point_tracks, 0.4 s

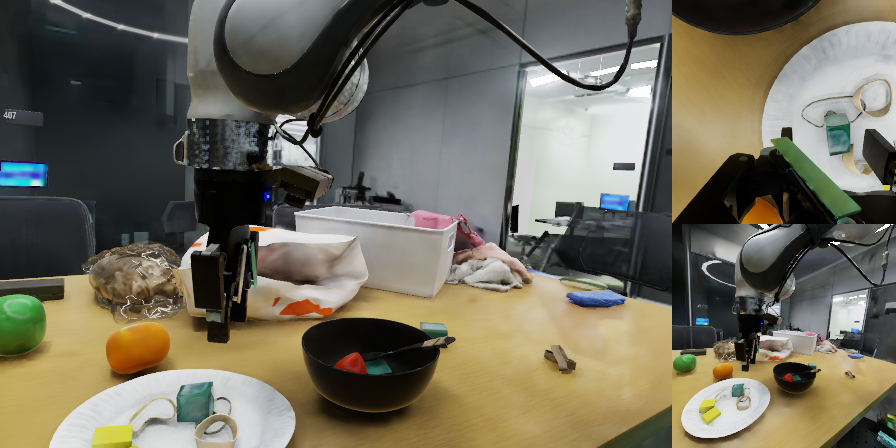R -119 110 472, -6 99 15, -9 14 -99, 52. Camera 279, 6 -99 -13
0: (230.5, 215.9, 0.454)
1: (238.8, 312.1, 0.508)
2: (216.3, 336.6, 0.437)

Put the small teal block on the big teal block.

0: (200.9, 226.8, 0.438)
1: (207.4, 326.4, 0.489)
2: (187.8, 353.5, 0.417)
